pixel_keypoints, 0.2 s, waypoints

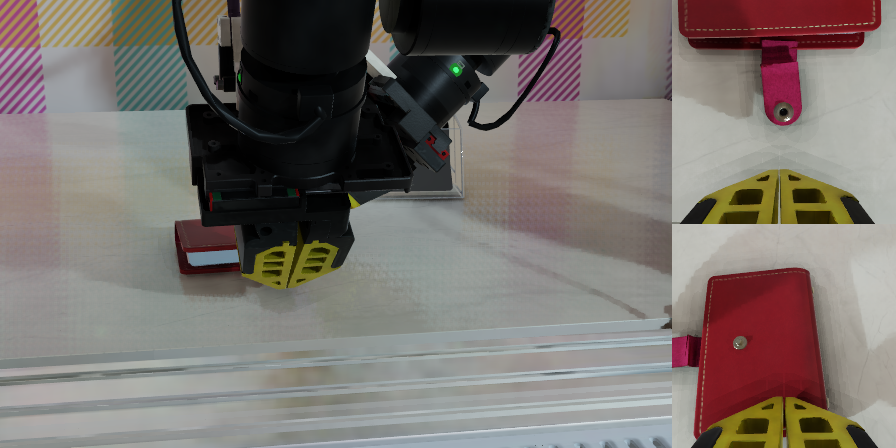R -12 -17 619, -69 72 1, -20 -21 96, 0. L -27 24 490, -10 73 68, 98 -6 20, 0. Camera 197, 0 -95 -30

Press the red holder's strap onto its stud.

R602286499488482501483474501 L466296501467562504431565504
